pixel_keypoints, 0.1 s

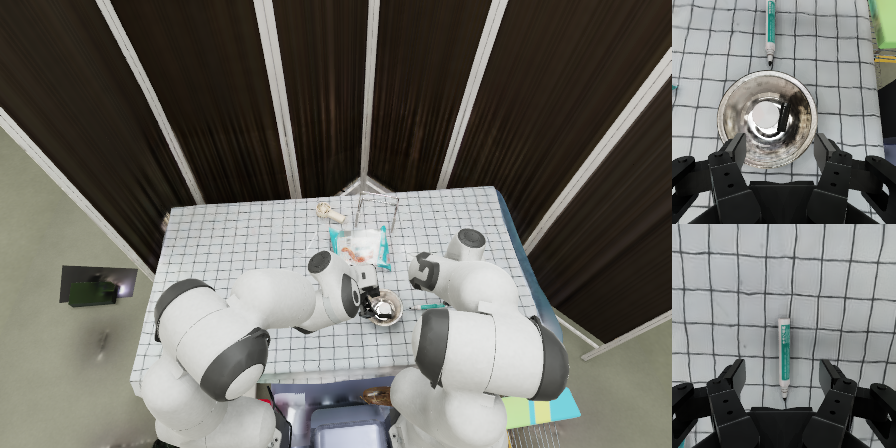R 351 220 1195, 3 57 82, 8 82 -57, 63. L 114 249 1170, 48 47 74, 8 82 -57, 58. Camera 1234, -2 -57 -82

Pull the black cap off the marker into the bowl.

R619568474605573482614618470 L514593477533637471529590486
